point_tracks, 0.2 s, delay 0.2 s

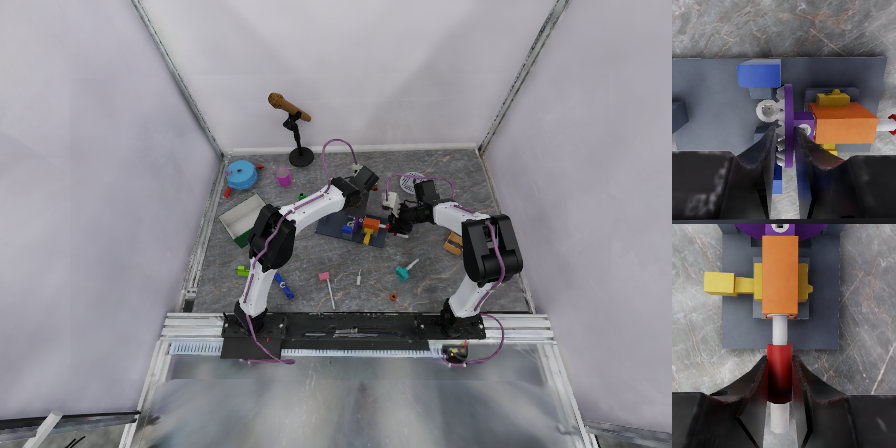R 191 10 1034, -69 17 70, 27 -85 46, 20. L 73 -40 1031, 18 1 98, 96 21 -18, 14. Camera 971, -5 -50 -87
0: (419.9, 221.1, 0.950)
1: (388.7, 231.7, 1.025)
2: (390.8, 222.2, 1.043)
10: (352.3, 210.7, 0.913)
11: (361.3, 213.7, 1.028)
12: (352.0, 211.7, 1.034)

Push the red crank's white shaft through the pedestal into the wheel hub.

0: (415.2, 220.3, 0.954)
1: (384.9, 228.5, 1.033)
2: (385.9, 223.8, 1.042)
10: (352.3, 210.6, 0.913)
11: (359.4, 213.2, 1.029)
12: (353.9, 212.0, 1.033)
